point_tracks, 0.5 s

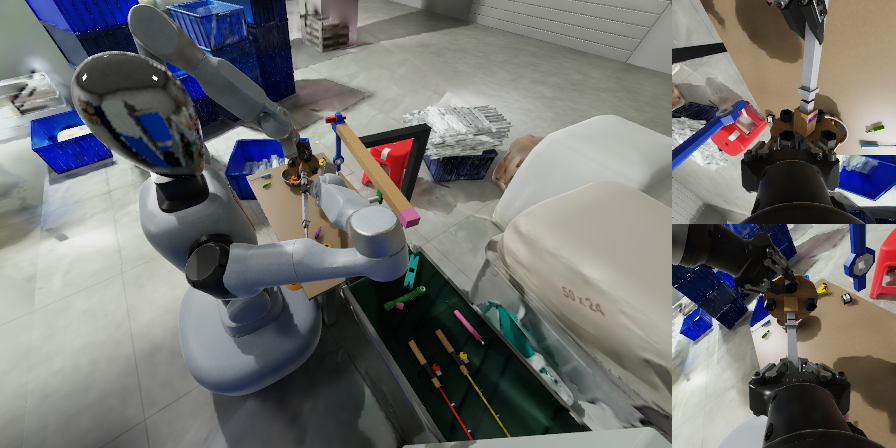R -126 -132 1072, -39 -9 92, 89 21 40, 18. L -120 -280 1137, 24 16 96, -94 28 19, 29. Camera 1304, 0 -65 -76
0: (314.0, 190.6, 0.962)
1: (300.4, 190.1, 1.065)
2: (309.2, 192.5, 1.080)
10: (297.4, 146.5, 1.022)
11: (302.8, 160.6, 1.141)
12: (313.2, 156.8, 1.132)

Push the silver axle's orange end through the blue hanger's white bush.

0: (314.1, 190.7, 0.962)
1: (302.5, 190.7, 1.068)
2: (307.2, 192.0, 1.076)
10: (297.4, 147.9, 1.016)
11: (305.8, 160.9, 1.132)
12: (310.1, 159.4, 1.129)
